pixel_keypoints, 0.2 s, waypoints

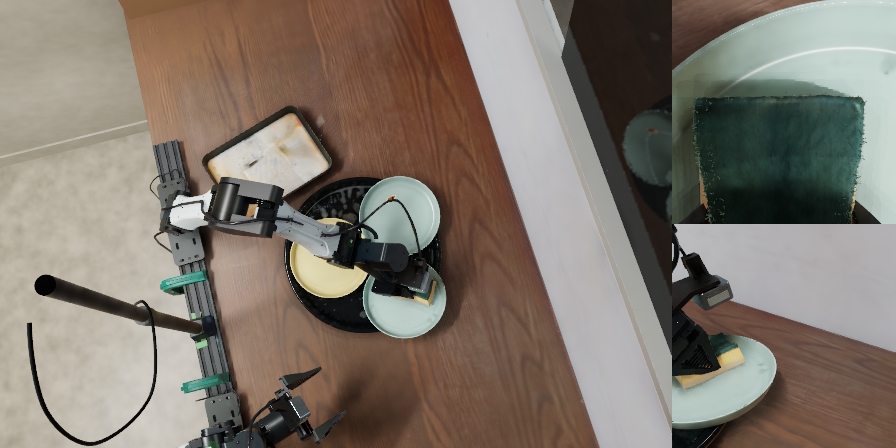R -14 325 1222, 85 -51 15, 52 77 -36, 91. L 172 141 1424, 67 45 59, -33 89 -30, 43. Camera 1458, 0 -21 -98

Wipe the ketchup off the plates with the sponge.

R440802500478714500508788500 L536560505568597511571586502
